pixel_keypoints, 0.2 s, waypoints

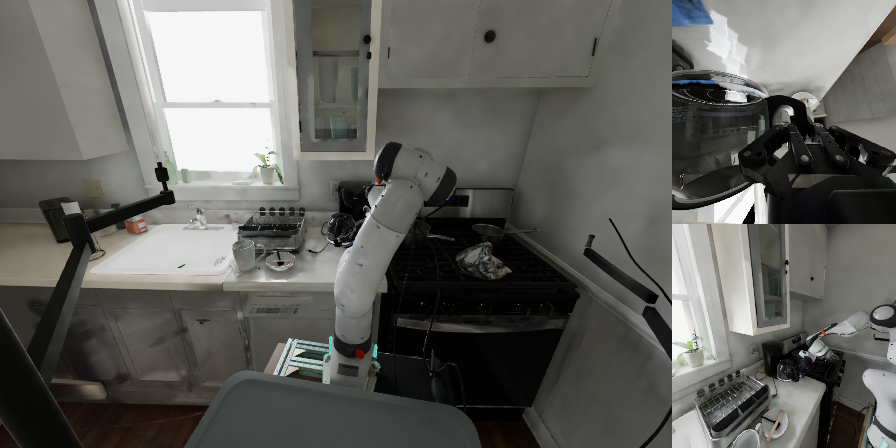R 3 74 1275, -86 40 31, -20 29 -93, 22. Camera 705, 0 -92 -39

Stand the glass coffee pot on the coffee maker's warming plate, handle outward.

R524504528502517520502520537
